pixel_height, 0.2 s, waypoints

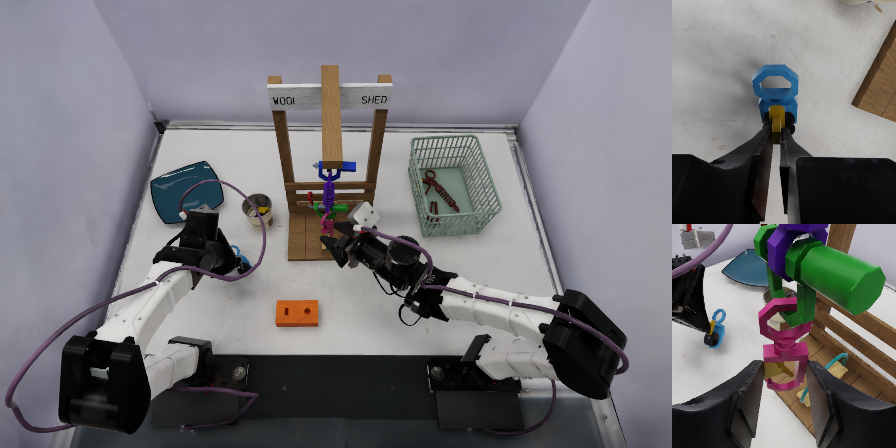R -1 736 415, -77 5 64, 64 -4 77, 33. L -235 881 413, 7 84 53, 85 -33 42, 6. Camera 956, 1 86 51, 100 -1 0

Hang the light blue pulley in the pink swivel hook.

R336231218499510503467 L257248101537533508494
